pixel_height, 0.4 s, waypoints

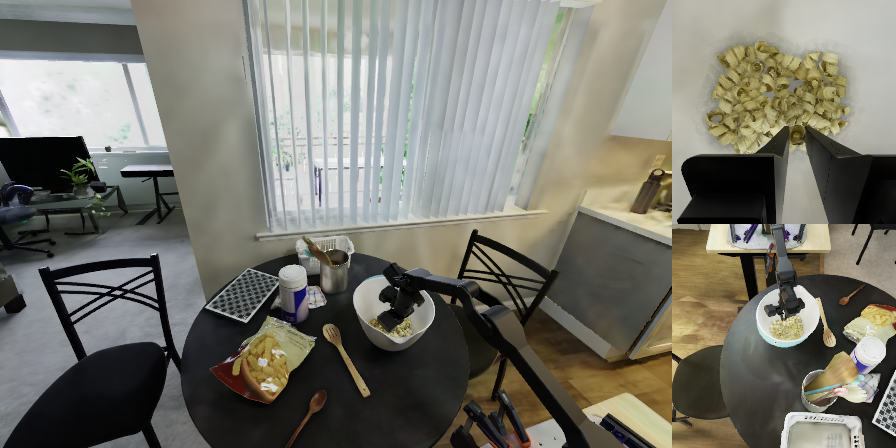R 230 726 735, -3 96 29, 77 -17 61, 13. Camera 810, 0 42 91, 100 -1 0

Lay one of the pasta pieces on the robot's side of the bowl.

R424314195502497506497
